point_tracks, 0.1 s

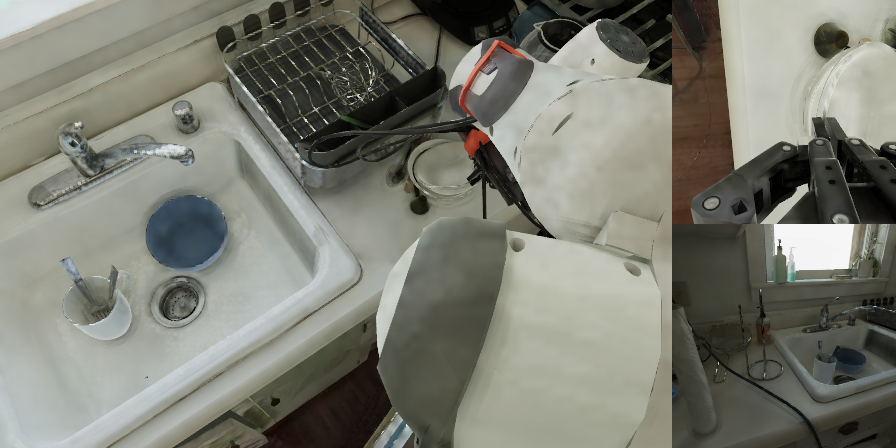R 241 -80 846, -20 35 91, -53 -83 20, 3. Camera 816, 0 -46 -89
0: (513.3, 142.3, 0.737)
1: (480.1, 182.9, 0.844)
2: (472.3, 172.1, 0.849)

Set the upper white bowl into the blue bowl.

0: (530.7, 124.8, 0.666)
1: (484.8, 161.1, 0.777)
2: (478.3, 150.1, 0.779)
